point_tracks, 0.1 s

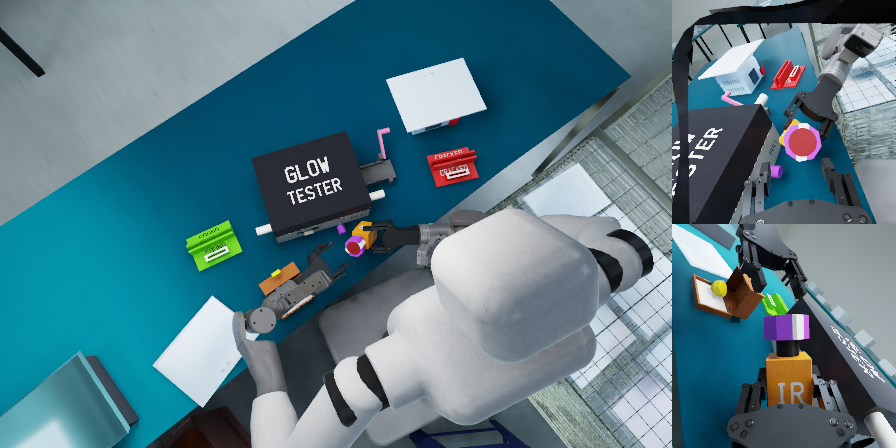R 85 37 1215, -100 4 1, -4 -90 -44, 46. L 2 80 1145, 70 -54 47, 58 81 7, 58. Camera 1263, 1 -27 -96
0: (412.4, 235.8, 1.214)
1: (367.7, 248.4, 1.229)
2: (367.5, 226.6, 1.200)
10: (302.1, 284.4, 1.089)
11: (345.9, 268.0, 1.148)
12: (328.0, 243.2, 1.143)

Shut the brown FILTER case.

0: (418.0, 233.1, 1.208)
1: (373.2, 243.8, 1.224)
2: (372.6, 227.0, 1.203)
10: (299.7, 284.4, 1.083)
11: (342.8, 267.3, 1.144)
12: (325.9, 244.1, 1.139)
